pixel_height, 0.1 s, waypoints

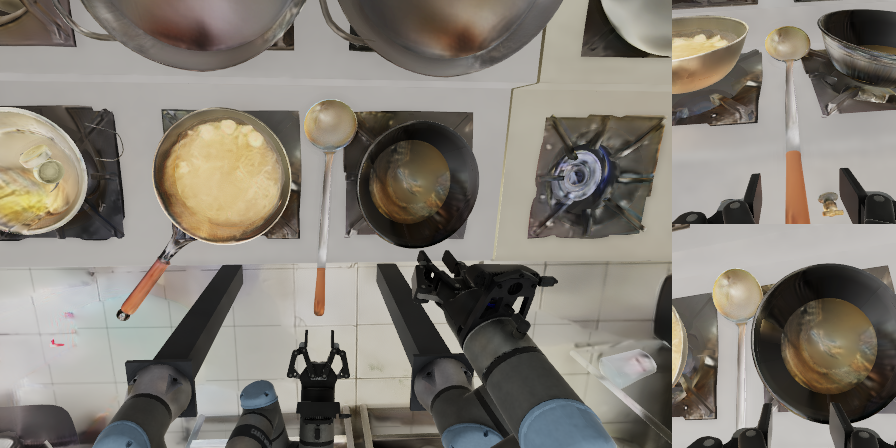R 188 573 -192, -15 94 31, 98 18 -9, 42. L 1 790 -443, 4 47 88, 100 0 -5, 56. Camera 861, 5 97 -23, 100 -5 0

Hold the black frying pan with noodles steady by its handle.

R435259288499501501499 L319336075500500500499
